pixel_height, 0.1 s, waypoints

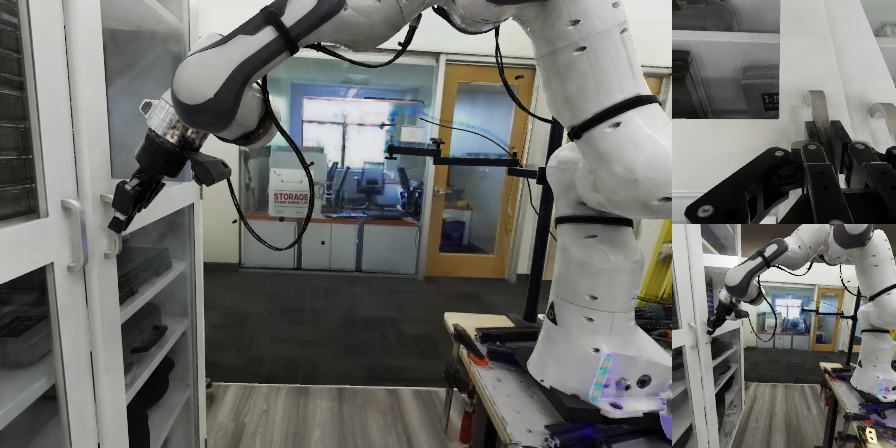R -354 143 617, -53 85 -4, 7 0 -100, 14. Camera 346, 1 20 98, 100 -5 0

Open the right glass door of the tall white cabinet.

R145224204500500500486
